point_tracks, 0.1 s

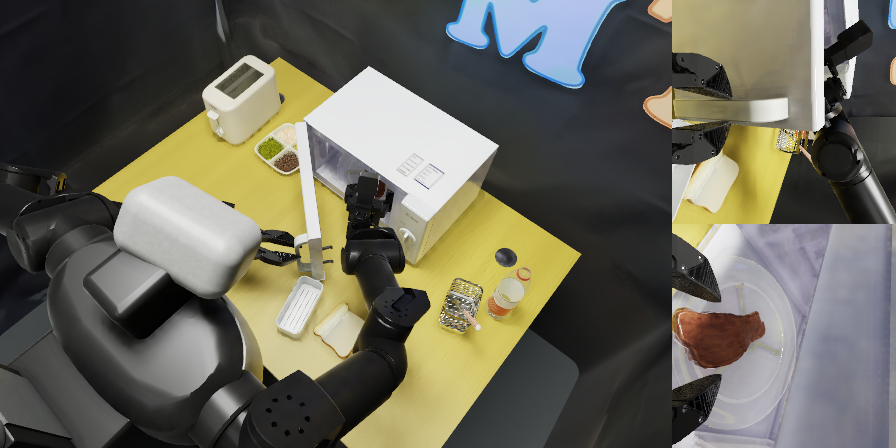R 103 -101 1342, 20 -49 85, 97 20 -12, 77. L -95 66 1167, 94 20 27, -4 87 -50, 23. Camera 1194, -1 -50 -86
0: (366.6, 207.7, 1.240)
1: (356.0, 184.4, 1.348)
2: (390.4, 190.9, 1.336)
10: (247.4, 242.2, 1.135)
11: (296.0, 259.7, 1.157)
12: (297.4, 243.5, 1.178)

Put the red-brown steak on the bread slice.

0: (366.8, 207.7, 1.244)
1: (356.0, 184.4, 1.351)
2: (390.6, 191.0, 1.339)
10: (247.5, 242.1, 1.135)
11: (296.4, 255.3, 1.162)
12: (297.1, 247.8, 1.172)
